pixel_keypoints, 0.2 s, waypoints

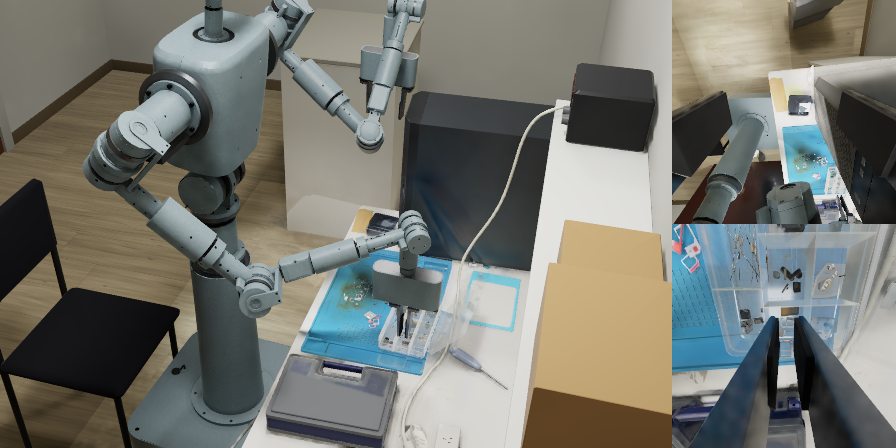R 161 249 1871, 0 83 56, 94 19 -28, 11. L 139 -321 2244, -3 83 56, 93 24 -29, 88. Camera 1315, 0 -83 -56

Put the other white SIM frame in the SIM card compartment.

R570601502562658501573662502 L552272500566337501532326500
